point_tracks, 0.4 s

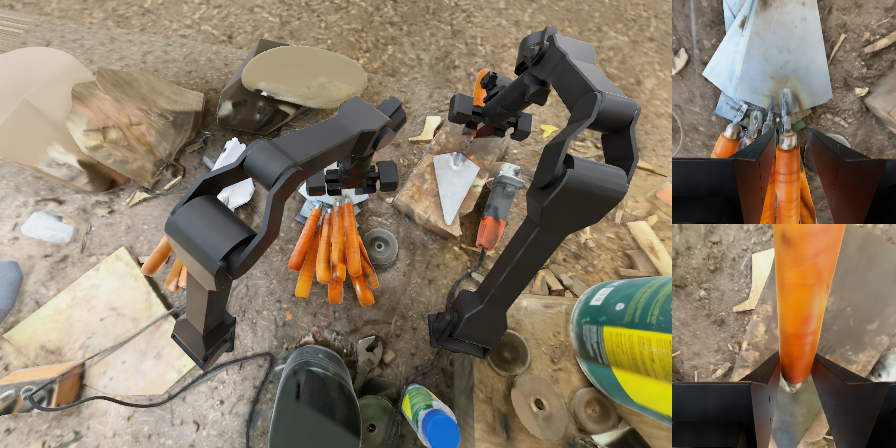R 333 -226 670, -15 15 98, 97 22 11, 22. L 29 -72 616, -4 28 96, 100 -7 6, 30. Camera 695, 4 -27 -96
0: (506.8, 105.2, 0.552)
1: (462.1, 130.9, 0.667)
2: (477.4, 135.2, 0.672)
10: (354.1, 167.1, 0.501)
11: (359.5, 191.8, 0.618)
12: (337.9, 193.1, 0.615)

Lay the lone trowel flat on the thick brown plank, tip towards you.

0: (505.0, 107.2, 0.558)
1: (464.9, 133.5, 0.674)
2: (472.2, 135.6, 0.676)
10: (352.8, 173.3, 0.520)
11: (358.5, 196.4, 0.636)
12: (337.6, 197.7, 0.633)
